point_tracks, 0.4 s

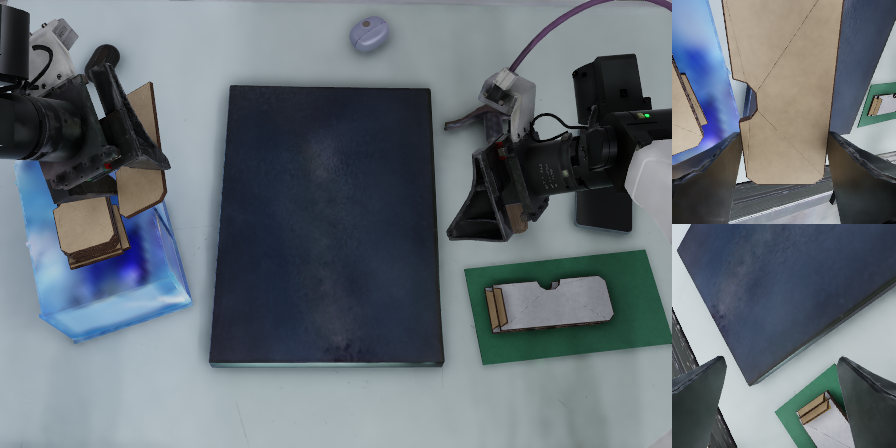R 157 -14 809, -78 12 61, 52 -41 75, 83. L -214 -58 729, 35 -5 94, 86 -37 -34, 62. Camera 880, 0 -39 -92
0: (571.7, 196.9, 0.736)
1: (453.0, 230.0, 0.770)
2: (485.8, 195.1, 0.847)
10: (49.6, 165.6, 0.617)
11: (163.3, 153.2, 0.715)
12: (104.3, 184.1, 0.743)

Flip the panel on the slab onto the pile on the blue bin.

0: (591.8, 218.7, 0.724)
1: (487.8, 277.7, 0.782)
2: (511.6, 213.9, 0.843)
10: (33.9, 177.6, 0.629)
11: (110.5, 181.2, 0.750)
12: (48.1, 202.0, 0.747)
